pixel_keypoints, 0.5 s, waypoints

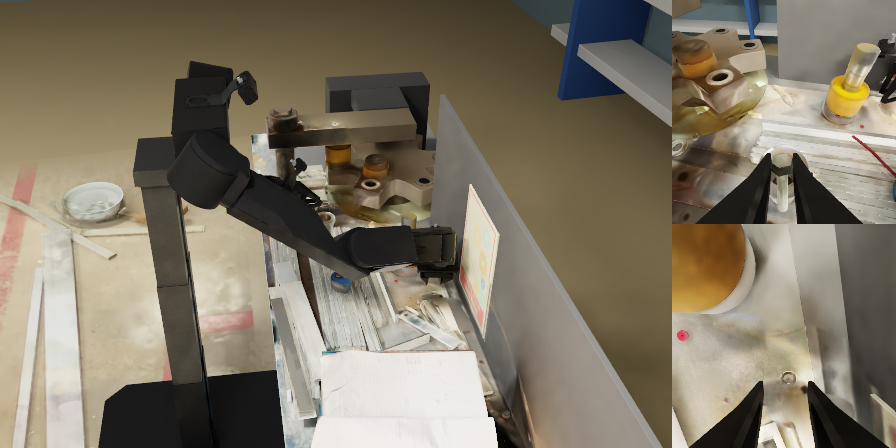R 254 147 1996, 1 63 78, 100 3 -3, 35. L -51 -62 2068, 86 17 48, 33 52 -79, 17. Camera 1286, 0 -83 -56

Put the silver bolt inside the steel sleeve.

R602543500589584500607585500 L440454500481470503479464497
